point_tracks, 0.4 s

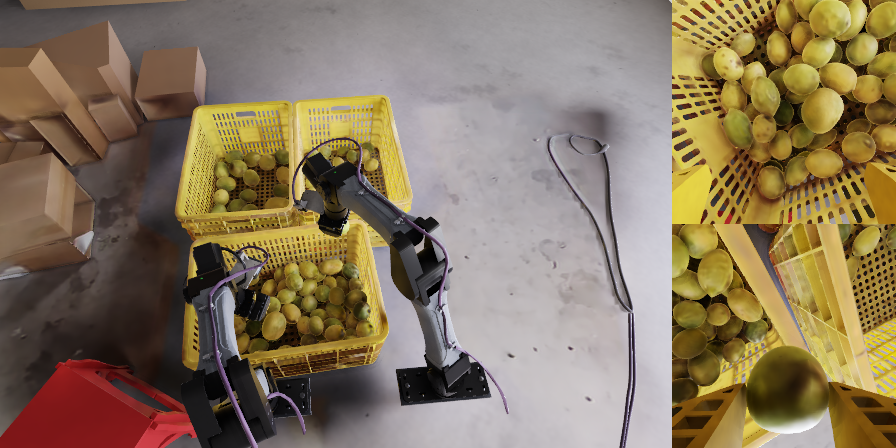R 0 -10 999, 0 32 95, 31 -90 30, 46. L -230 185 918, 4 27 96, 94 31 -13, 89. Camera 1158, -1 -54 -84
0: (336.1, 203.9, 0.885)
1: (332.1, 231.4, 0.989)
2: (339.8, 209.4, 1.009)
10: (226.9, 295.0, 0.803)
11: (262.9, 306.5, 0.911)
12: (222.7, 291.5, 0.925)

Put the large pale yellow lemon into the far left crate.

0: (360.3, 184.9, 0.883)
1: (351.2, 207.7, 0.994)
2: (359.4, 194.5, 1.005)
10: (243.9, 306.5, 0.850)
11: (274.8, 317.8, 0.958)
12: (237.4, 301.6, 0.972)
